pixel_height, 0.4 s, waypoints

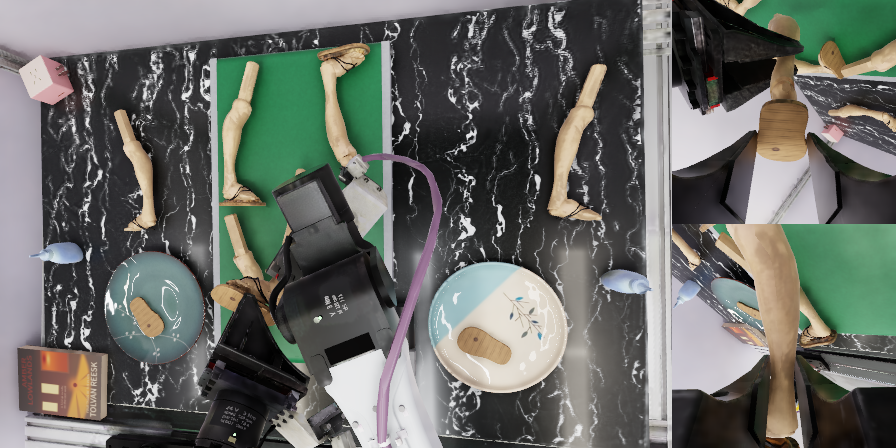R -173 513 -64, -51 86 6, 71 46 -54, 20. L -198 444 -112, 11 73 68, -53 62 -58, 42. Camera 705, -20 98 -1, 98 20 0

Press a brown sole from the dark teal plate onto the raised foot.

R285270194498498501480 L250310255499498501458
